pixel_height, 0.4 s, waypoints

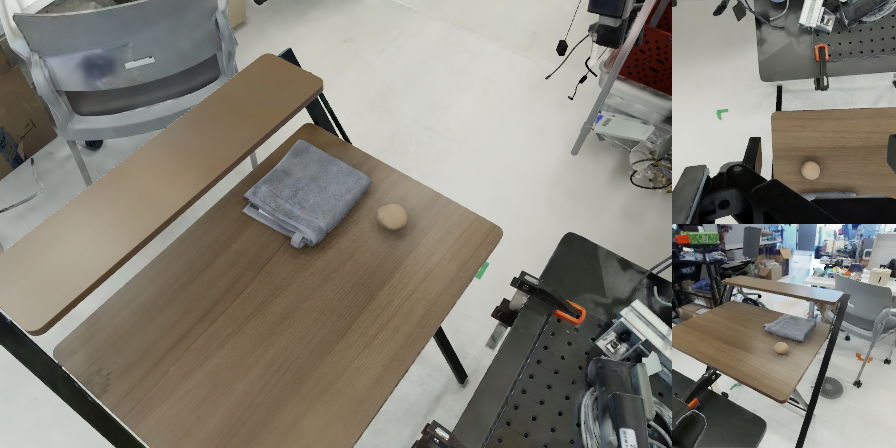R 279 325 468, 18 98 -8, -63 5 -78, 89. Camera 812, 0 81 58, 100 0 0

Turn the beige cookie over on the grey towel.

R471094372484568520500
